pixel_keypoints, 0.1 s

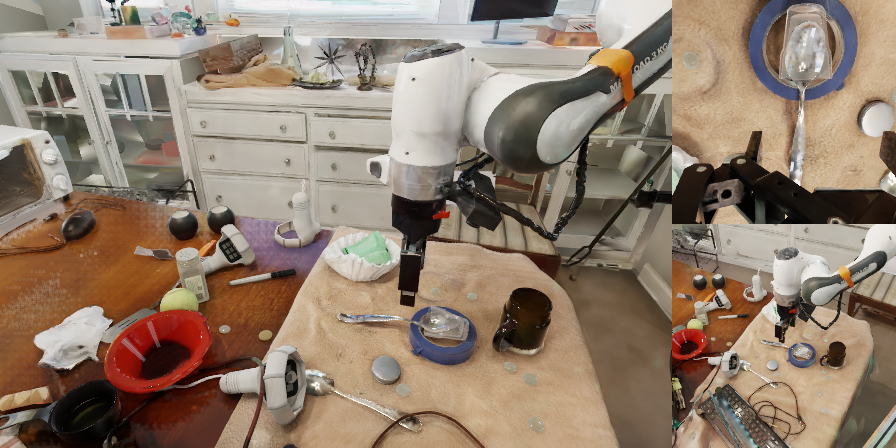R 117 99 616, 1 87 49, -25 47 -84, 84. Camera 511, 0 -86 -52

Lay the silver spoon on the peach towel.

R571495509567562512561623517
